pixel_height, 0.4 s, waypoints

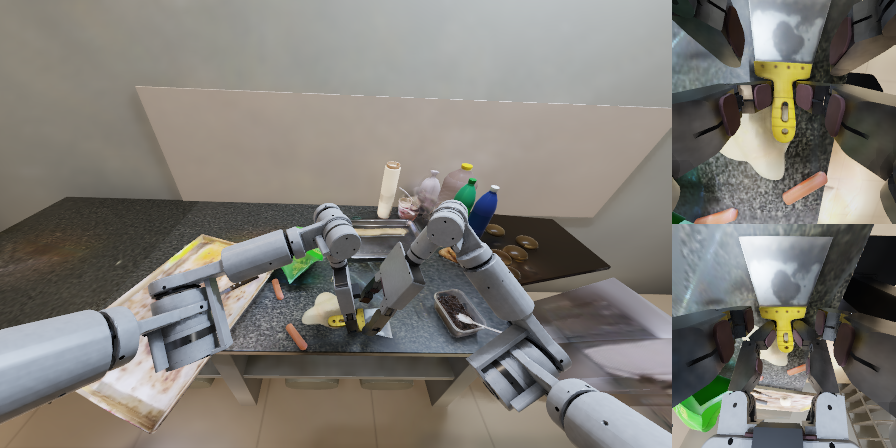R 127 707 438, -34 94 0, -3 -2 -100, 101. L 84 740 438, 21 98 1, 5 0 -100, 26. Base. Camera 753, 2 60 80, 100 -4 0

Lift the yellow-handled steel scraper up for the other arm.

R365315045500499500500 L351319017498500504499 B500500500
